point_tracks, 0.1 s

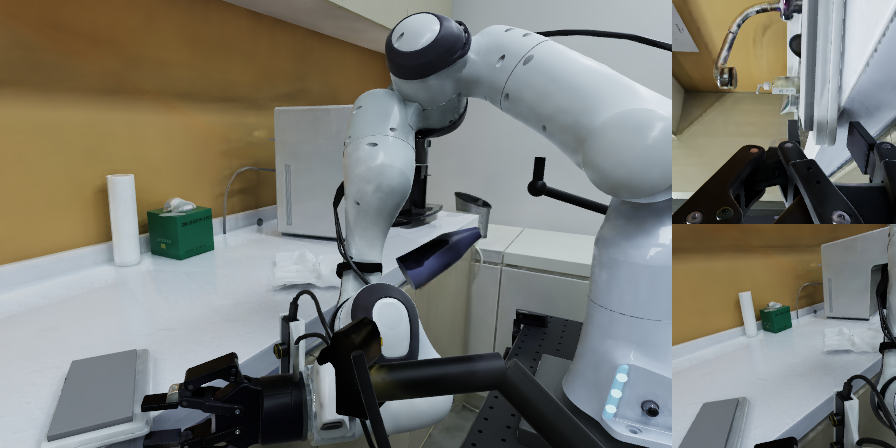R -198 214 455, -97 0 -23, -4 98 20, 42. Camera 319, 0 -98 -22
0: (265.3, 409.4, 0.482)
1: (152.4, 395.5, 0.449)
2: (154.9, 445.7, 0.461)

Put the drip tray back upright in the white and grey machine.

0: (265.2, 409.7, 0.482)
1: (152.3, 397.6, 0.449)
2: (154.6, 444.3, 0.460)
